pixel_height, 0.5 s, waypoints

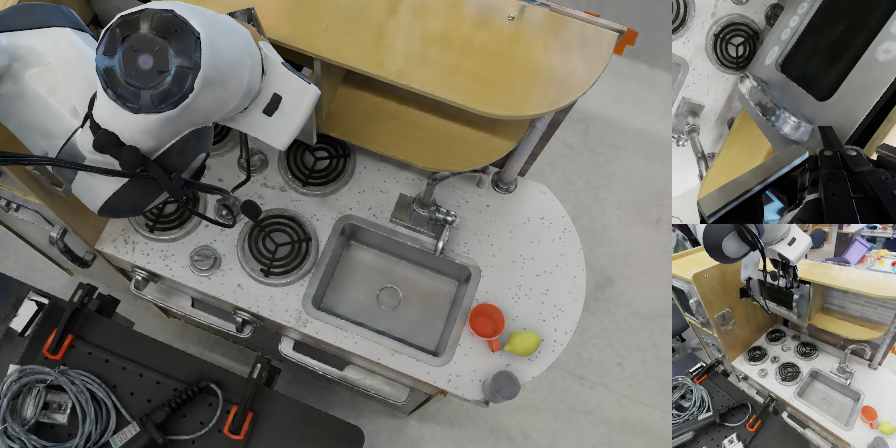R -74 674 424, 12 85 51, -20 -48 86, 0. Camera 1081, 0 94 34, 100 0 0

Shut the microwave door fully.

R283061401500503498500
